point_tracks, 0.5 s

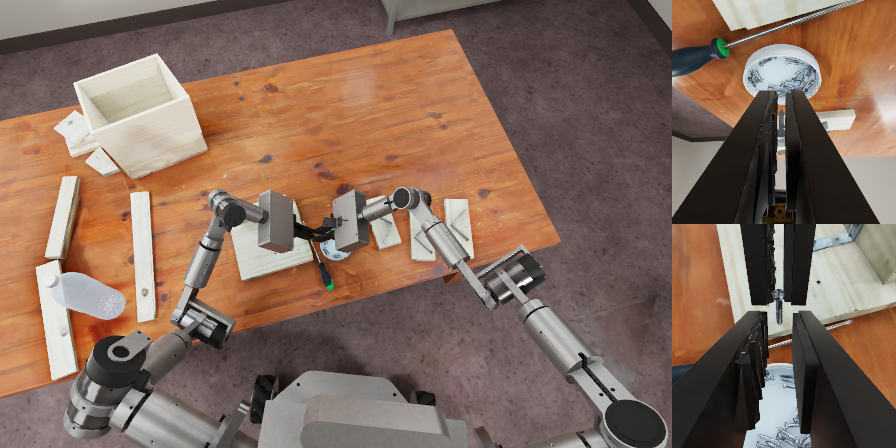R -44 31 1157, -68 31 66, -5 -92 38, 14. L -78 28 1143, 62 27 73, -6 -92 39, 5. Camera 1172, 1 -38 -92
0: (350.5, 221.7, 1.077)
1: (320.5, 240.9, 1.150)
2: (320.1, 229.5, 1.163)
10: (276.3, 222.1, 1.055)
11: (307.7, 229.9, 1.148)
12: (308.0, 238.2, 1.138)

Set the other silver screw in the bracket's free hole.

0: (350.5, 221.7, 1.077)
1: (320.5, 240.8, 1.150)
2: (320.1, 229.6, 1.163)
10: (262.0, 215.9, 1.048)
11: (291.3, 224.8, 1.148)
12: (292.1, 231.8, 1.139)
